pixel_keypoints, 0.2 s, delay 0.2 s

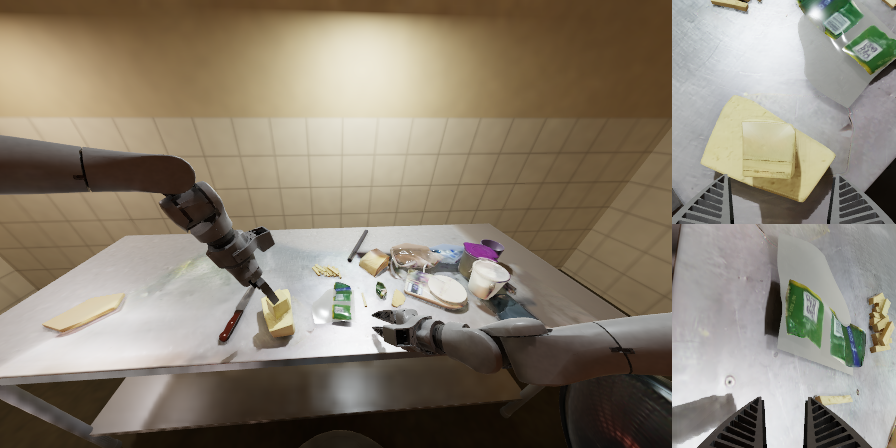R 135 327 646, -43 29 86, -1 -95 31, 29. L -211 210 591, 17 73 66, 75 33 -57, 74. Base. Camera 658, 0 -86 -50

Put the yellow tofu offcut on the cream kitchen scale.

R576607580555633537555608567 L413568499441616495422589504
